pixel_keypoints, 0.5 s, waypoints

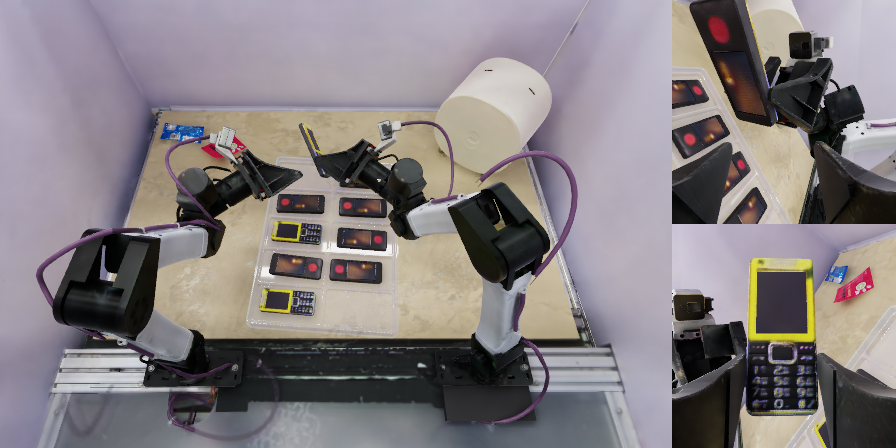R -24 -145 826, -78 -61 16, 27 -9 96, 55. L -95 -106 783, 80 -55 22, 30 5 -95, 66. Camera 859, 1 -48 -88

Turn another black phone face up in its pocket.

R528407590477416627484396587 L407484511467500555458471524
